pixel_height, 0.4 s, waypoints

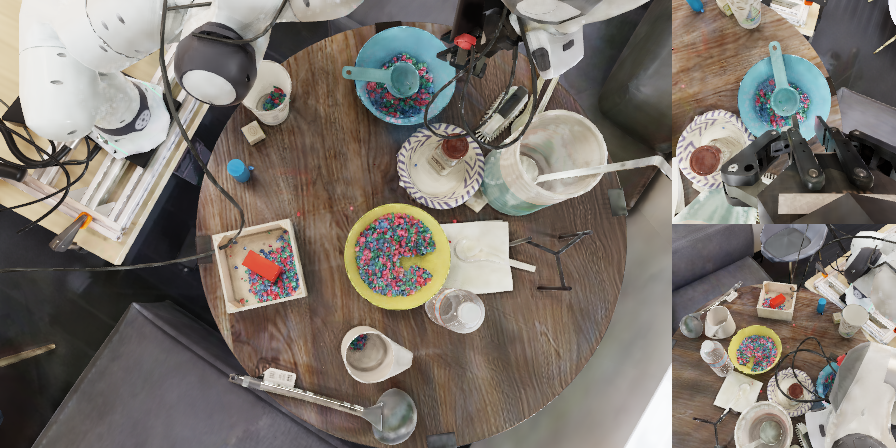R 171 769 363, -44 89 13, 21 -4 98, 23. Camera 919, 0 99 11, 100 0 0

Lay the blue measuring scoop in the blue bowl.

R447047151501501501499
